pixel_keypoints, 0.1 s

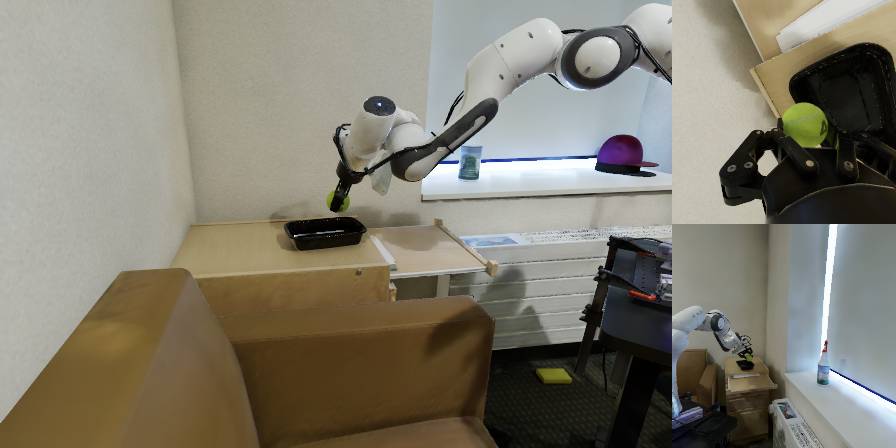R 5 -65 1153, -26 58 77, -31 71 -63, 65. Camera 424, 0 -94 -33

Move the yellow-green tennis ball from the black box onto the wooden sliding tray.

R516422495507457485502474507
